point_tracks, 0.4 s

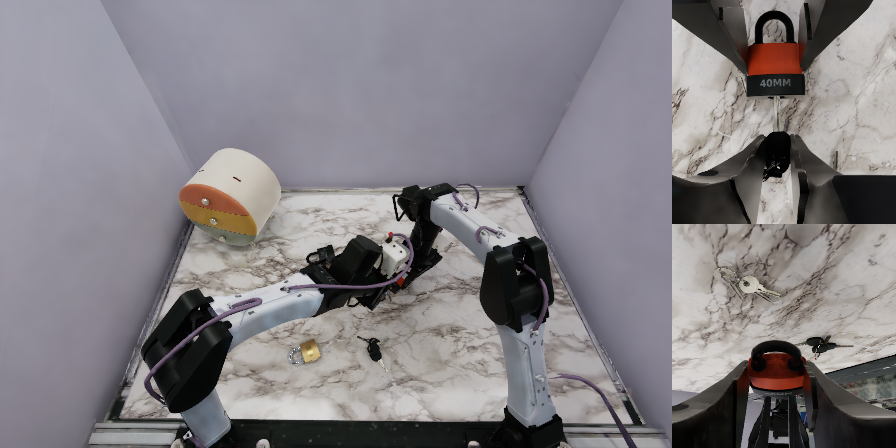R 163 137 849, -13 76 64, 65 55 -52, 43. L 104 162 803, 62 9 78, 62 55 -56, 21. Camera 824, -3 -66 -75
0: (413.1, 244.0, 0.772)
1: (391.0, 270.4, 0.865)
2: (409.4, 286.1, 0.832)
10: (350.0, 295.5, 0.709)
11: (385.4, 297.4, 0.791)
12: (373.5, 285.9, 0.814)

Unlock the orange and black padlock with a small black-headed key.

0: (412.3, 244.6, 0.771)
1: (395.9, 276.6, 0.851)
2: (401.8, 281.6, 0.841)
10: (349.9, 295.5, 0.709)
11: (382.3, 294.3, 0.797)
12: (376.5, 288.8, 0.808)
